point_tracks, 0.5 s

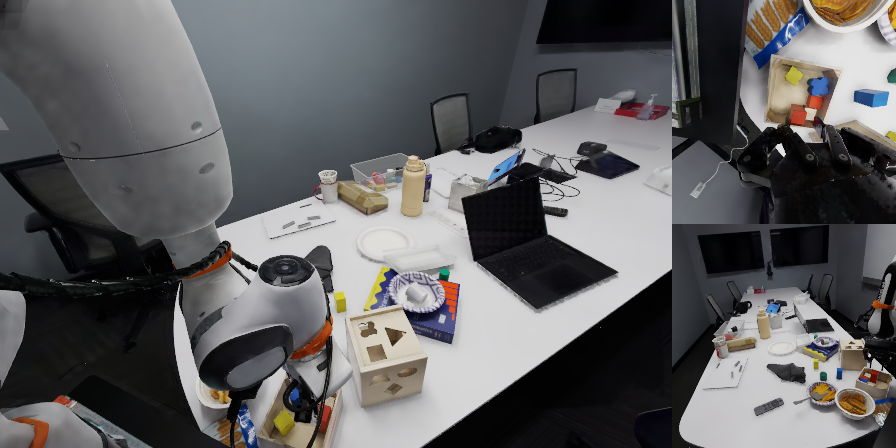R -38 343 547, 7 84 54, 14 -55 83, 46. Camera 683, -7 -83 -55
0: (308.8, 367.3, 0.481)
1: (312.8, 421.8, 0.519)
2: (319.5, 385.0, 0.574)

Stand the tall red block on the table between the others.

0: (309.2, 376.9, 0.484)
1: (313.4, 430.2, 0.522)
2: (319.4, 392.6, 0.577)
